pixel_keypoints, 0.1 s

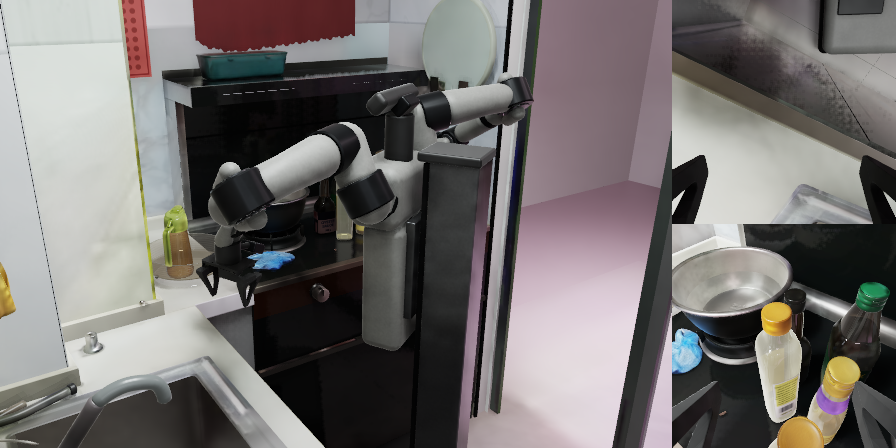R 131 -198 1864, -87 22 44, 36 -32 88, 79. L -239 163 1391, -3 93 37, 86 21 -46, 89. Base. Camera 725, 0 -94 -34

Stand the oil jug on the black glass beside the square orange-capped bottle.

R565382497524408487531395494 L393535500 B500500500
